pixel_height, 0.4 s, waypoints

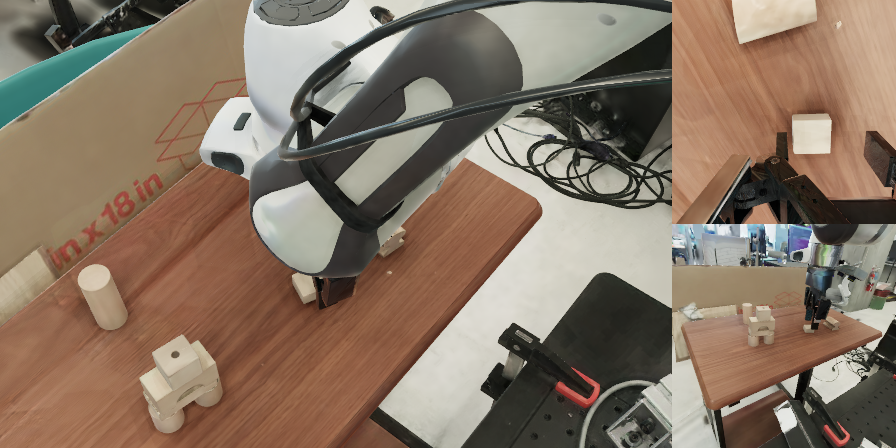R -22 713 484, 1 100 1, 43 0 -90, 60. Camera 749, 0 79 61, 100 0 0

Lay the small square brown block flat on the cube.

R310270036499498501499
